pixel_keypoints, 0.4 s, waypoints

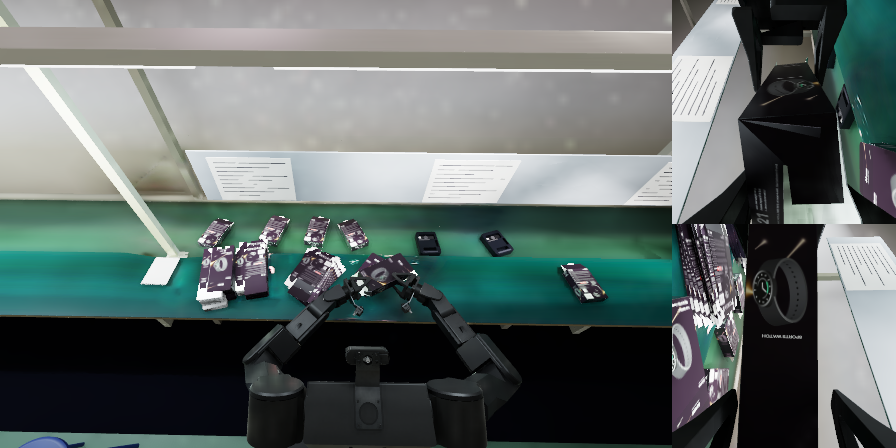R 232 222 1197, -86 -40 32, 1 -65 -76, 61. L 124 233 1188, 89 -36 27, 2 64 77, 42. Camera 1247, 0 -64 -77

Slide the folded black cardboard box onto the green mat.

R582613482556591501560573493 L504606500531592496531582503
